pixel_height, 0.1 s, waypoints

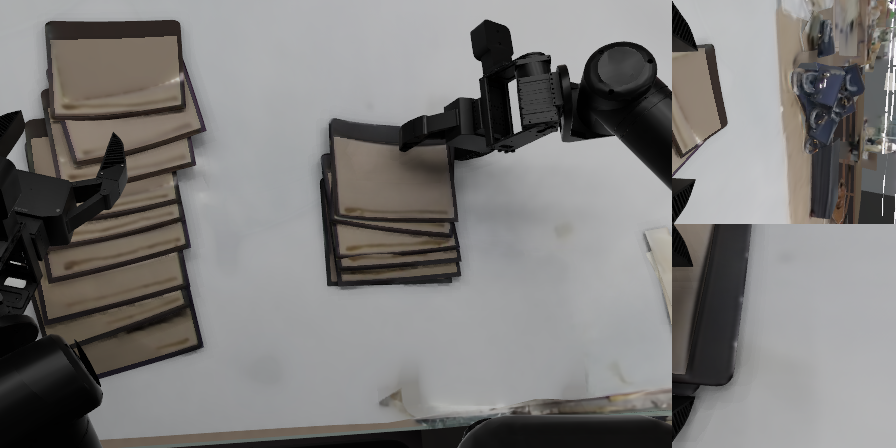R 300 856 394, -32 95 5, 95 31 7, 94. L -161 667 311, 18 29 94, 98 -3 -18, 94. Camera 863, 18 94 30, 98 -19 0

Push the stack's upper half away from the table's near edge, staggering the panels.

R411144005500500500501
